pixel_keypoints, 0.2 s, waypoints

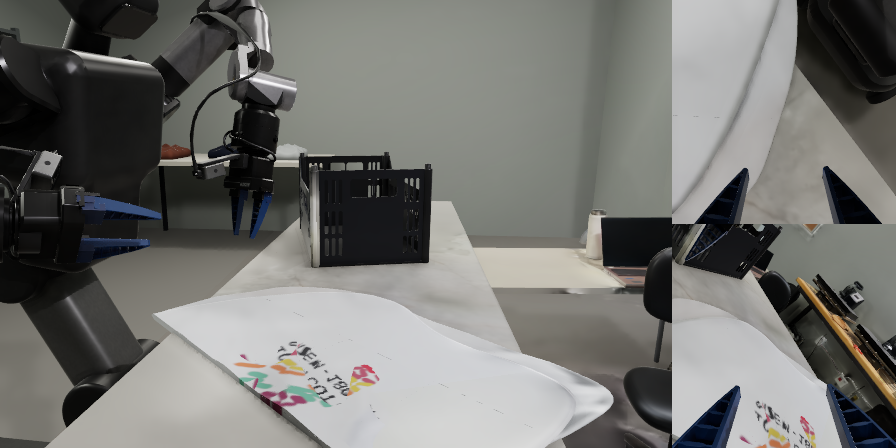R -255 9 657, 83 3 56, 48 -57 -67, 60. L -177 12 960, -13 99 0, -70 -10 70, 49. Camera 337, 0 -98 -21

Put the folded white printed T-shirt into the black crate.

R207507500303536502317483498 L409439489389525496408534489
